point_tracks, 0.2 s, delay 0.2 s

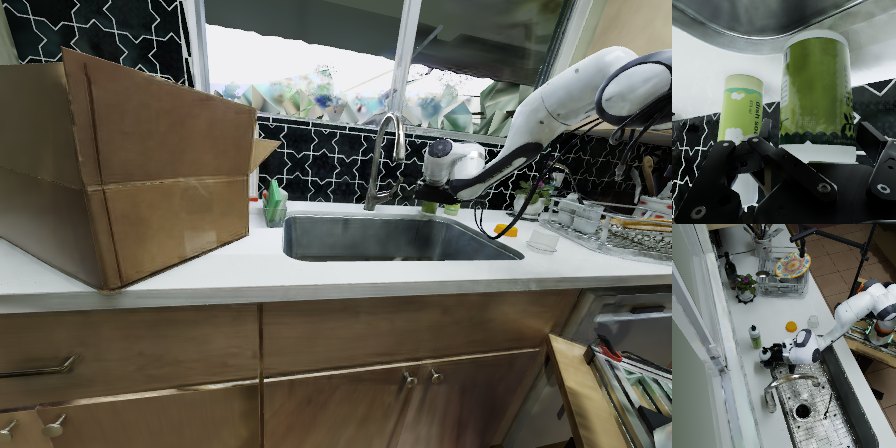R 425 -125 1020, 30 32 90, -90 -23 38, 86. Camera 510, 10 -94 -33
0: (434.8, 182.6, 0.912)
1: (445.4, 197.9, 1.000)
2: (420.0, 193.6, 1.040)

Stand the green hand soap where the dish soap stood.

0: (434.5, 182.7, 0.912)
1: (439.7, 196.8, 1.009)
2: (425.4, 194.4, 1.032)
